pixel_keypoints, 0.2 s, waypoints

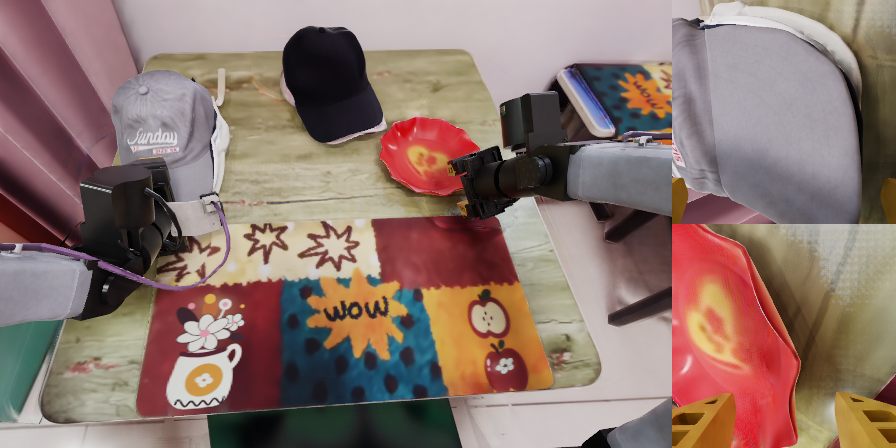R 219 -65 645, -22 0 97, 32 95 8, 47. L -278 -42 597, -15 -44 89, 5 89 45, 93. Camera 556, 2 -52 -85

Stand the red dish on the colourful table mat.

R662433526613422522623471520 L309497522340496519321398514
